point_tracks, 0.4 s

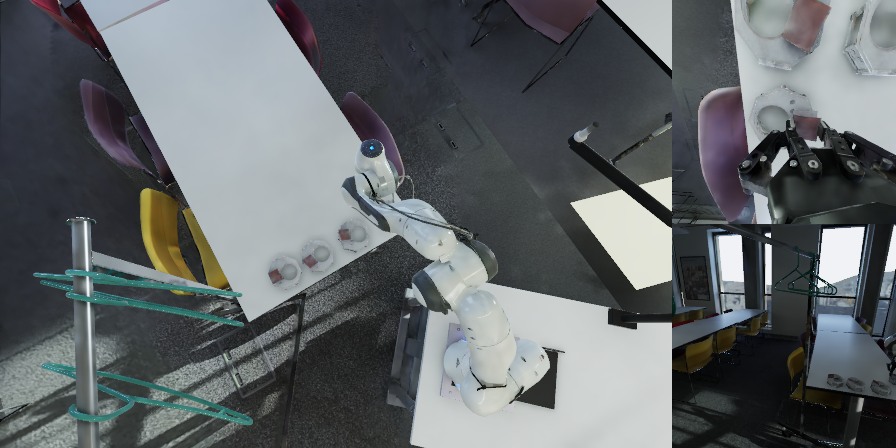R 103 -140 1470, -1 26 96, -84 52 -15, 38. Camera 1442, 0 -26 -97
0: (364.8, 176.4, 1.354)
1: (368.4, 184.5, 1.475)
2: (356.0, 192.1, 1.466)

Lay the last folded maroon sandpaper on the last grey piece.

0: (364.8, 176.1, 1.357)
1: (364.5, 186.6, 1.474)
2: (360.3, 189.3, 1.471)
